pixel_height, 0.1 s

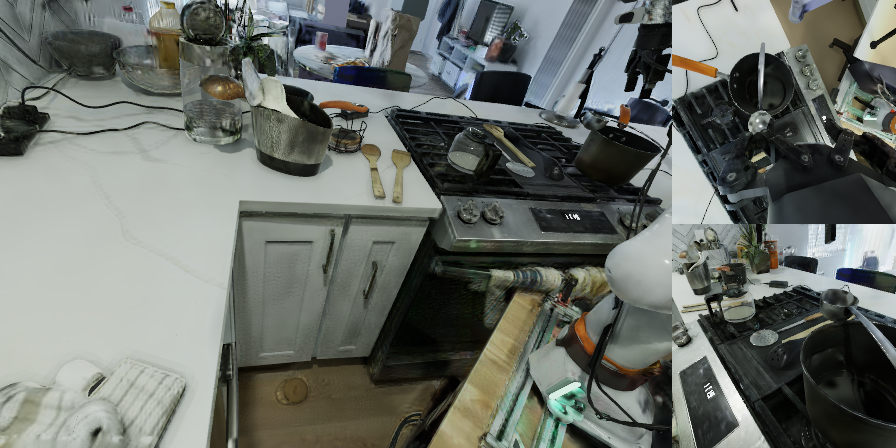R 833 160 887, 27 95 -14, -31 -5 -95, 84. Camera 447, 10 63 77, 99 -16 0

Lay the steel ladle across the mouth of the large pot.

R635096287499500500500
